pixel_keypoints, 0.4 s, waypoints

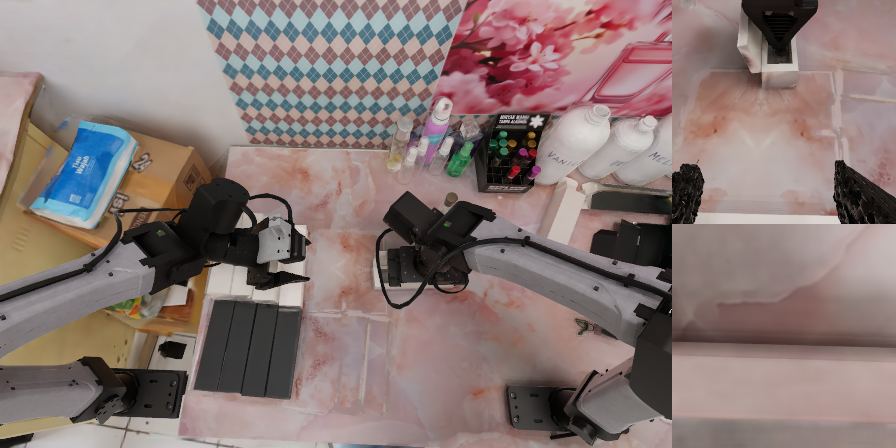R 165 101 701, 1 36 93, 100 -2 -1, 94. L -59 65 626, 81 22 55, 0 93 -38, 65. Camera 728, -1 -37 -93

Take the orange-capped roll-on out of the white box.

R596554512552579510611577510 L403535500466592498468518502
